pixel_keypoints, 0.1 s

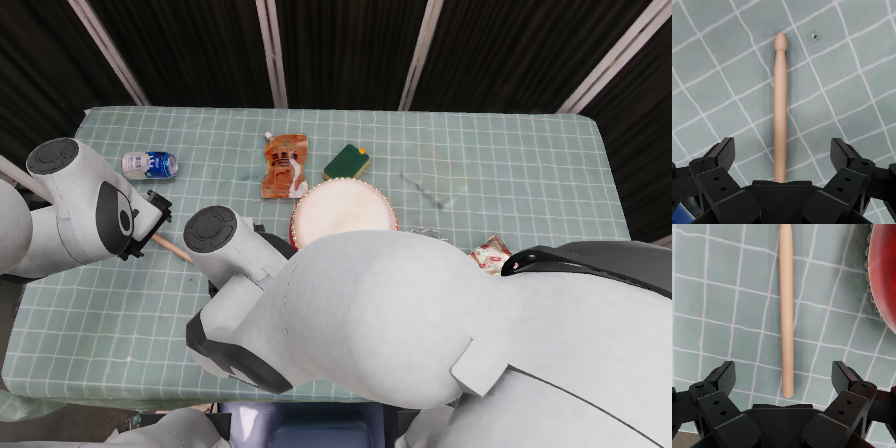R -161 141 775, -1 42 91, 99 -14 8, 85. L -397 26 838, -1 37 93, -51 80 -33, 85. Camera 856, 1 -37 -93

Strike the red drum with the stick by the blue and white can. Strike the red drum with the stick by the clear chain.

R416581576402612565451599565 L302492548311550542341495541
